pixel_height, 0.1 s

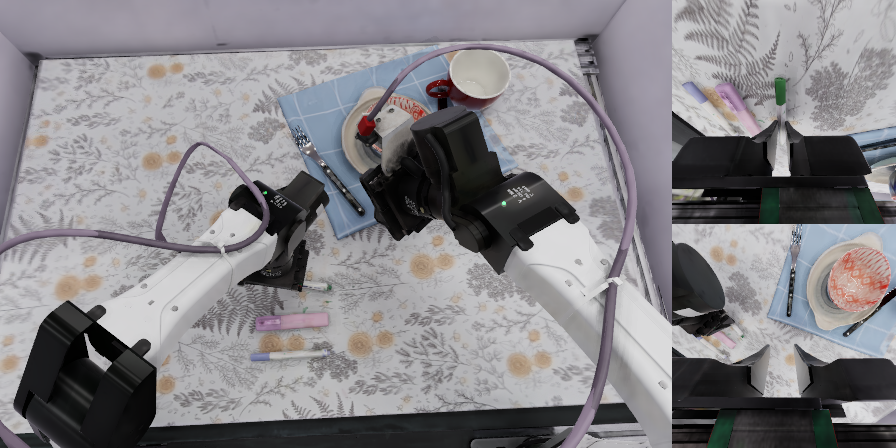R 79 590 225, -46 78 42, 73 6 68, 37. L -66 720 139, -12 99 -9, 13 11 98, 11. Camera 746, 0 95 32, 100 0 0

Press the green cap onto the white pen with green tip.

R397192152505509496501 L288288018496499509489
